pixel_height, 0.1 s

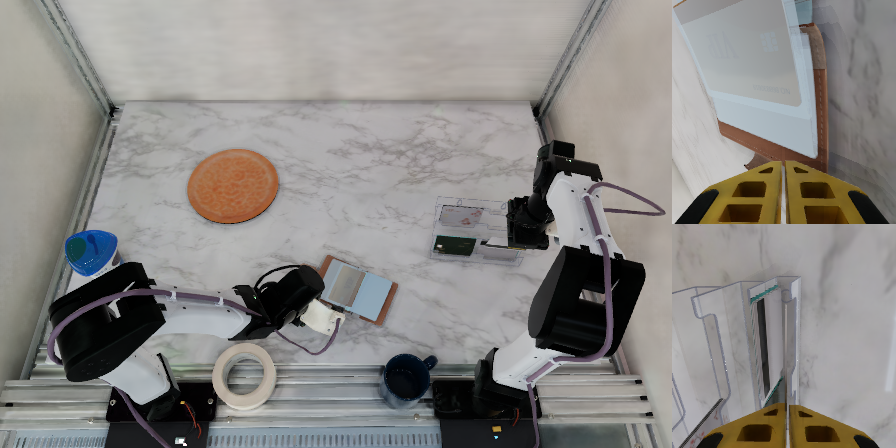R 368 832 455, -1 100 9, -11 9 -99, 0. L -35 922 384, 36 74 57, -43 67 -61, 0. Camera 944, 1 86 51, 100 -1 0

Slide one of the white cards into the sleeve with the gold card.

R513240112500500500499 L316285031502500496501
